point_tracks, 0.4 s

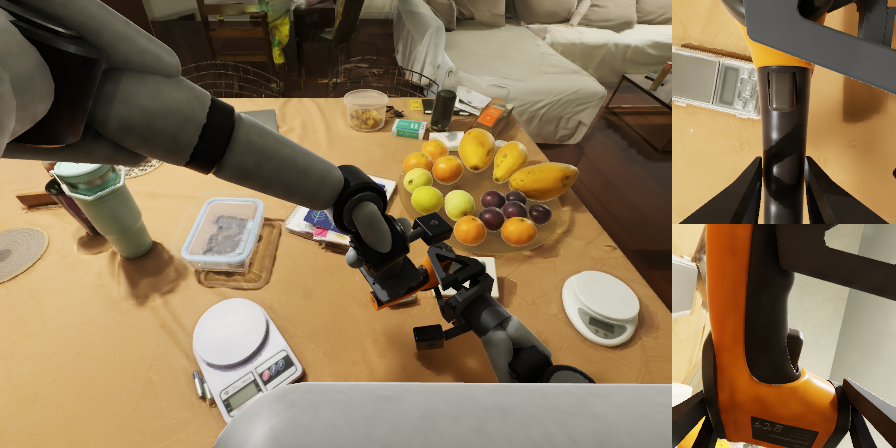R 169 72 566, -47 -59 65, -24 -63 -74, 72. L 96 103 550, 32 53 78, 46 64 -62, 26. Base. Camera 591, 0 -70 -71
0: (489.8, 321.4, 0.488)
1: (435.7, 280.0, 0.601)
2: (434.8, 251.0, 0.532)
10: (378.3, 252.4, 0.455)
11: (402.4, 296.9, 0.535)
12: (386.6, 275.7, 0.564)
base: (0.000, 0.000, 0.000)

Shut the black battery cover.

0: (486.8, 318.2, 0.478)
1: (429.8, 268.7, 0.570)
2: (431.0, 252.7, 0.530)
10: (381.1, 254.7, 0.460)
11: (408.0, 302.2, 0.535)
12: (386.7, 273.5, 0.574)
